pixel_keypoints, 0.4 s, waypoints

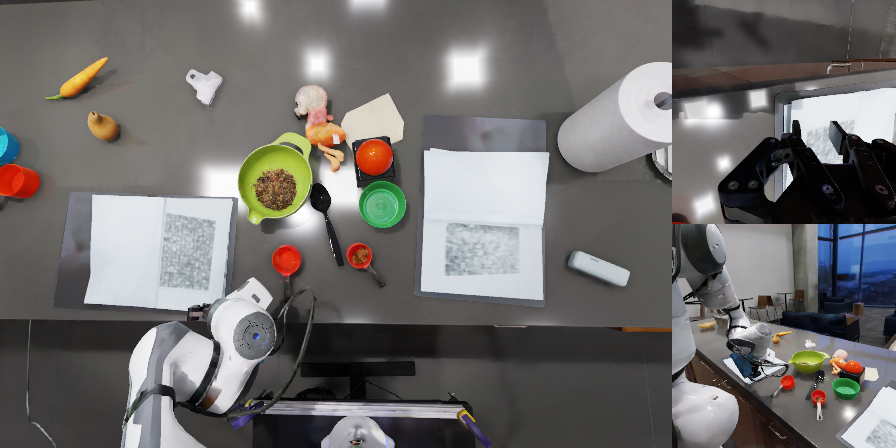R -299 205 803, -51 10 86, -86 -8 -50, 39. Camera 867, -6 -13 -99

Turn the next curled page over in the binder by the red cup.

R393628532396618529369620526
